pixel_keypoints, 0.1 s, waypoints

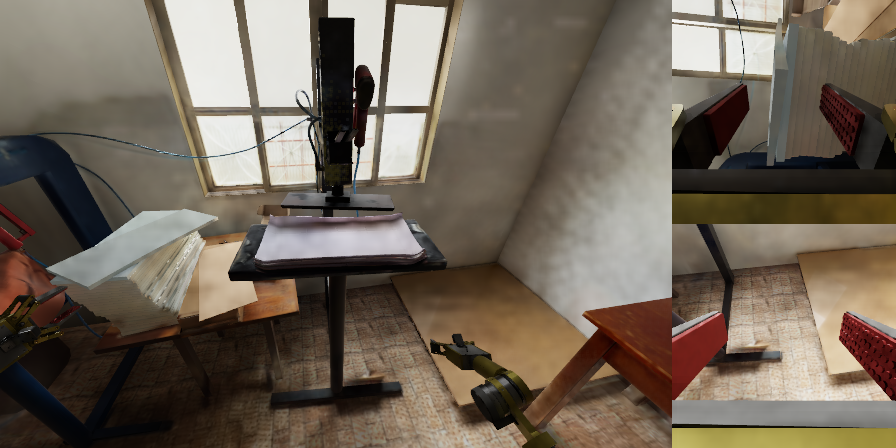R 402 438 852, -1 21 98, 100 -2 2, 83. L -700 197 594, 6 -42 90, 7 91 42, 59. Base. Camera 790, 0 -87 -50

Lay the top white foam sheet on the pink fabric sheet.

R624691501593676500620674501 L162663491233618489218587491 B500500500
